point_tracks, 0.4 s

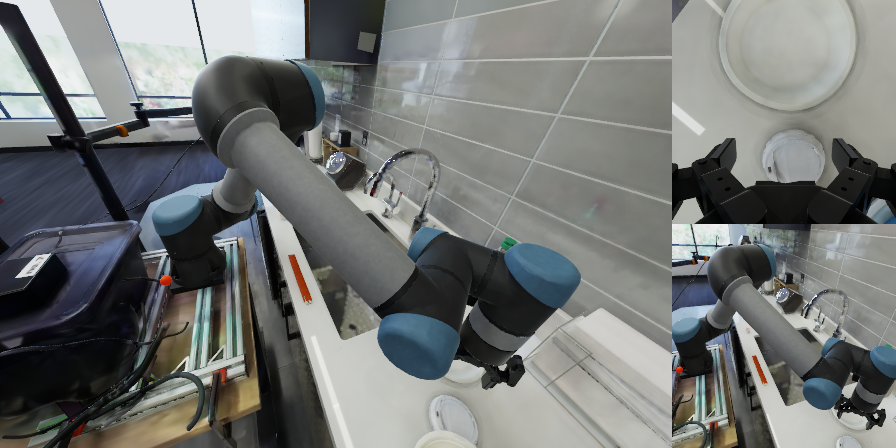R 245 294 446, -5 83 56, 92 26 -30, 85. Camera 565, 5 -83 -56
0: (484.8, 339.3, 0.378)
1: (431.6, 360.1, 0.461)
2: (488.7, 384.3, 0.430)

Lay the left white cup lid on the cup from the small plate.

0: (488.6, 388.8, 0.355)
1: (431.8, 400.6, 0.439)
2: (492.3, 431.2, 0.405)
